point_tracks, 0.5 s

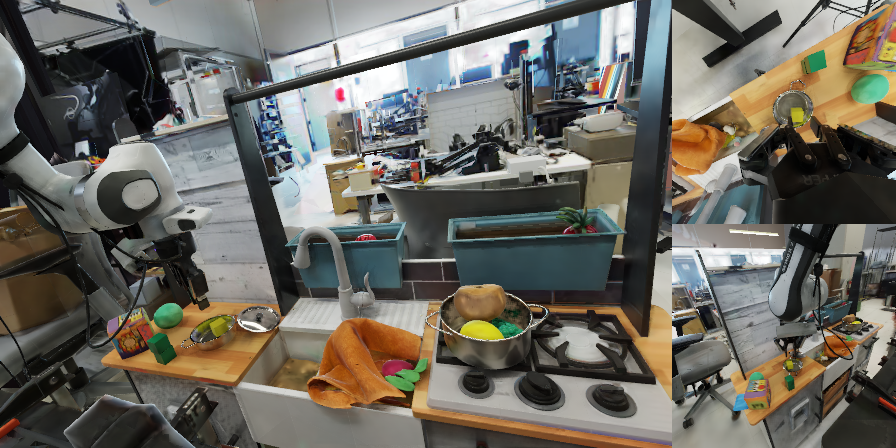R -300 170 719, 21 91 36, -68 -13 72, 38. Camera 537, -20 -93 -31
0: (178.5, 253.2, 0.676)
1: (204.3, 305.3, 0.698)
2: (194.3, 297.4, 0.740)

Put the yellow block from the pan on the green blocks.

0: (182.7, 255.7, 0.685)
1: (207.8, 307.1, 0.708)
2: (197.9, 298.5, 0.751)
